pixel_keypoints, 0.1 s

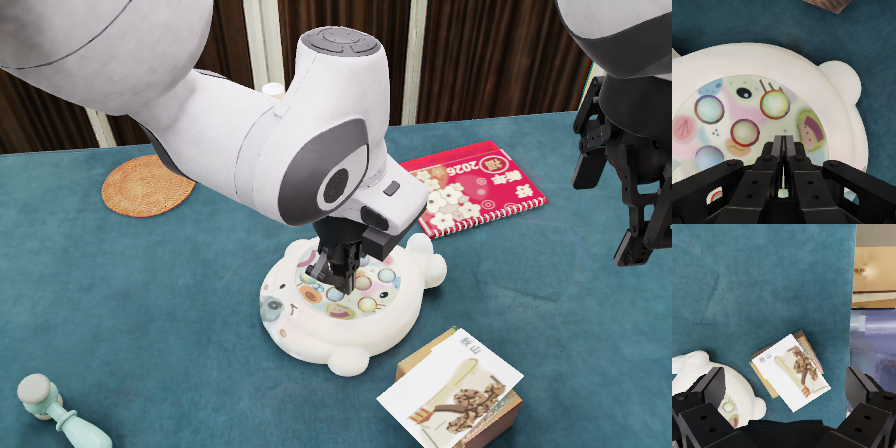R 229 -6 491, 3 70 72, 9 71 -70, 85. L 12 70 730, 2 69 72, -58 60 -55, 1. Camera 665, -2 -69 -72

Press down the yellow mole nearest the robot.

L528495495524601496531588493
